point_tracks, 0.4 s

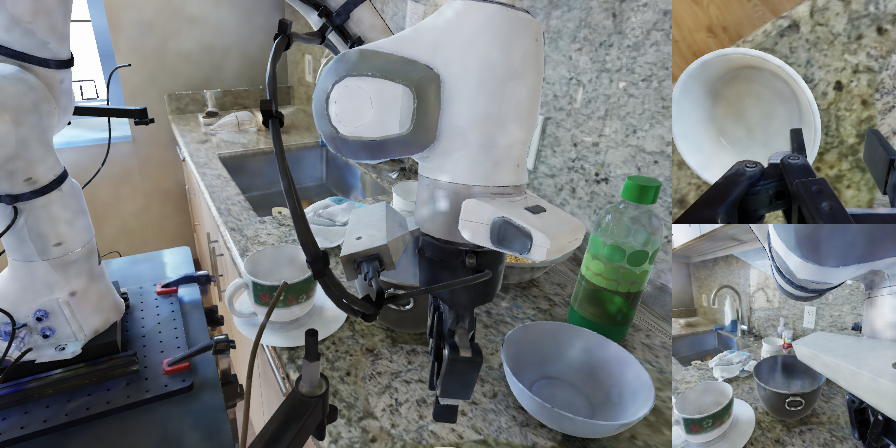R 103 167 429, -5 96 28, 11 -28 95, 40. Camera 631, 0 -89 -45
0: (457.3, 281.6, 0.395)
1: (445.8, 416.3, 0.400)
2: (438.3, 376.1, 0.458)

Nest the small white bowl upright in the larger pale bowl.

0: (472.3, 289.3, 0.389)
1: (463.4, 427.3, 0.392)
2: (453.8, 386.1, 0.449)
